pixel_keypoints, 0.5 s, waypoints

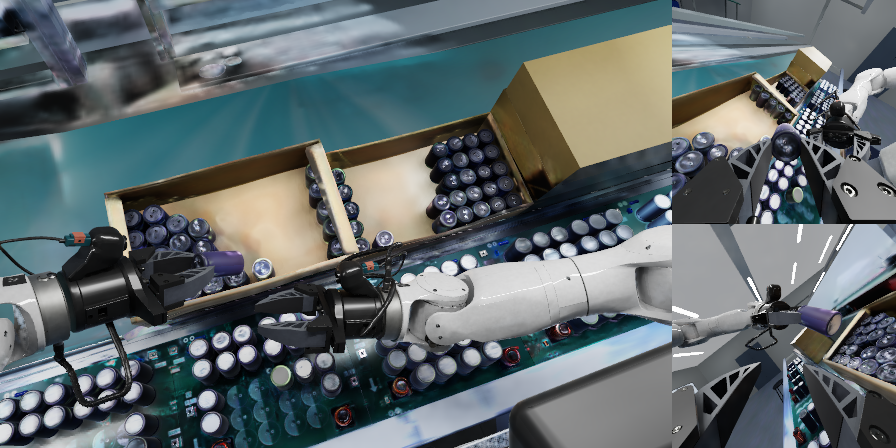R -94 131 574, -97 -2 -26, -24 -34 91, 51. L -176 56 568, 70 -18 69, 69 40 -60, 35. Camera 834, 0 -46 -89

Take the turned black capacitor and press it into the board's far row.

R504648490428631462420603476 L254657481361596453355585423
